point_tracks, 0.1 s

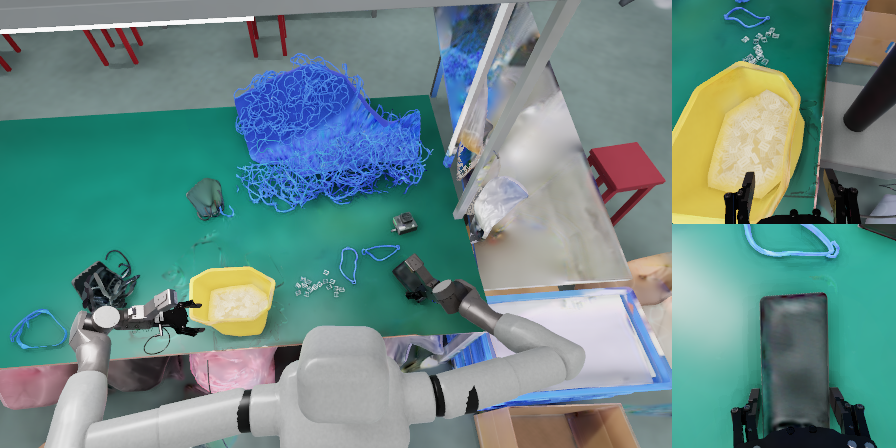R 292 231 1405, -18 7 98, 82 -54 19, 69. L -414 283 1174, 71 15 68, 29 83 -48, 70. Camera 1359, 0 -50 -87
0: (430.8, 291.2, 1.288)
1: (407.3, 295.0, 1.397)
2: (426.6, 280.8, 1.414)
10: (157.9, 318.4, 1.092)
11: (200.5, 332.0, 1.153)
12: (197.0, 304.0, 1.196)

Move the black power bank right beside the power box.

0: (432.3, 289.8, 1.270)
1: (408.1, 293.5, 1.380)
2: (427.9, 279.1, 1.396)
10: (158.0, 318.4, 1.092)
11: (200.6, 332.2, 1.153)
12: (197.0, 303.9, 1.196)
